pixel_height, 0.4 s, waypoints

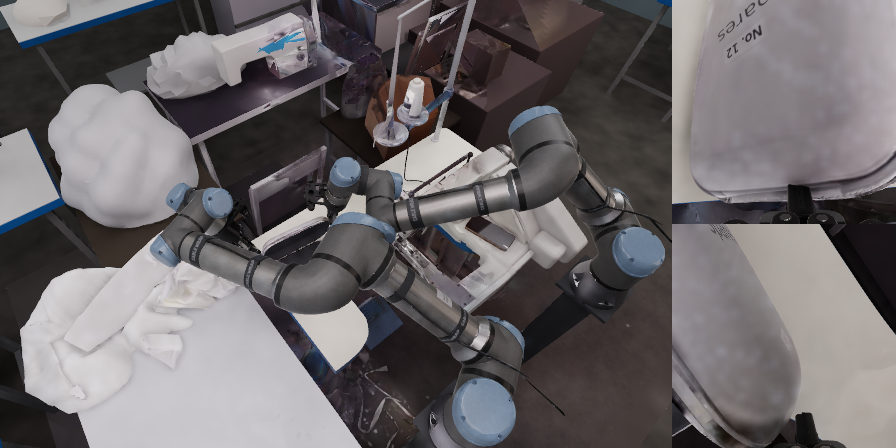R -28 1026 769, -15 95 26, -2 -26 96, 0. L -251 1034 626, 55 83 -8, 52 -41 -75, 3. Camera 1201, -1 81 58, 100 1 0

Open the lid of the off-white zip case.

R329214177502499501500 L259253167497500498499
